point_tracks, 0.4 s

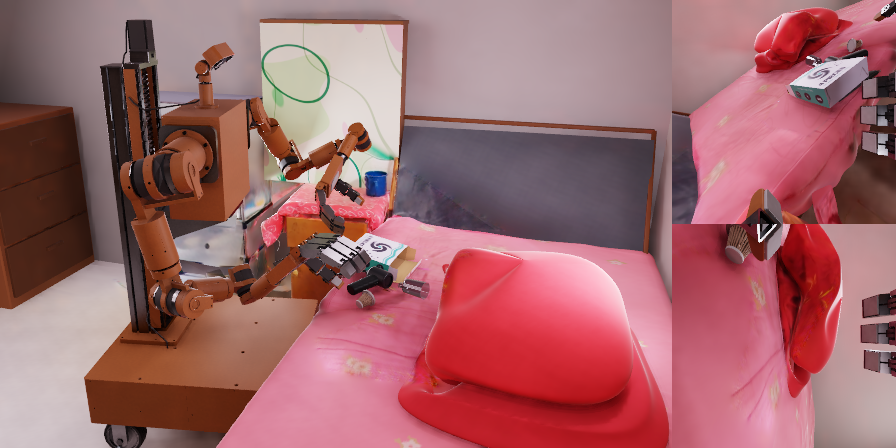R 10 159 1733, 66 74 16, -12 -11 99, 114, tips -129 -30 147, -226 -162 111, -203 -195 108, -176 -221 95. L 76 -70 2336, 93 37 4, -10 35 -93, 121, tips -132 38 143, -216 178 107, -192 209 105, -161 232 94. Camera 860, 0 -94 -34
0: (310.9, 249.9, 1.714)
1: (342.9, 287.0, 1.667)
2: (337.0, 277.1, 1.800)
3: (-0.129, -0.030, 0.147)
4: (-0.226, -0.162, 0.111)
5: (-0.203, -0.195, 0.108)
6: (-0.176, -0.221, 0.095)
10: (326.4, 193.0, 2.332)
11: (355.0, 211.3, 2.271)
12: (357.8, 199.2, 2.402)
13: (-0.132, 0.038, 0.143)
14: (-0.216, 0.178, 0.107)
15: (-0.192, 0.209, 0.105)
16: (-0.161, 0.232, 0.094)

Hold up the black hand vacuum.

0: (347.1, 224.3, 1.870)
1: (372.2, 262.0, 1.827)
2: (354.5, 258.8, 1.953)
4: (-0.226, -0.162, 0.112)
5: (-0.203, -0.194, 0.109)
14: (-0.216, 0.177, 0.107)
